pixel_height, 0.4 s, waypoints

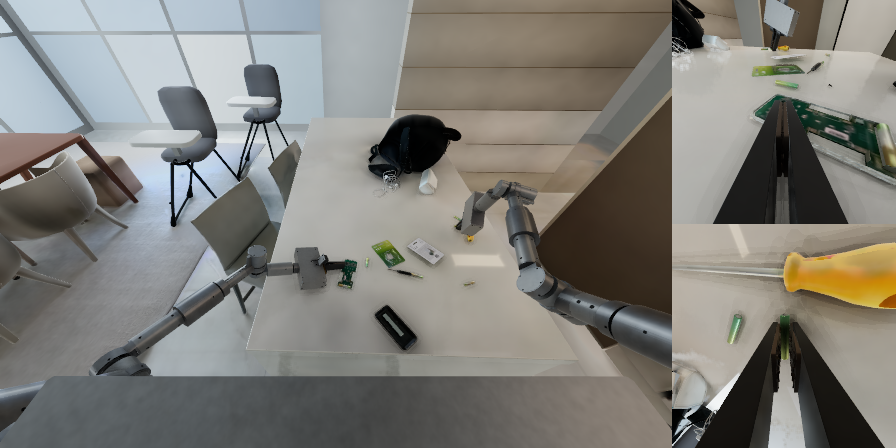R 534 702 691, 6 94 35, -34 35 -88, 7. L 16 700 490, 93 28 26, 27 -1 -96, 0. Base. Camera 718, 0 70 71, 100 0 0

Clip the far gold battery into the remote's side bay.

R461226017501500500512 L341265018500501501500 B500500501
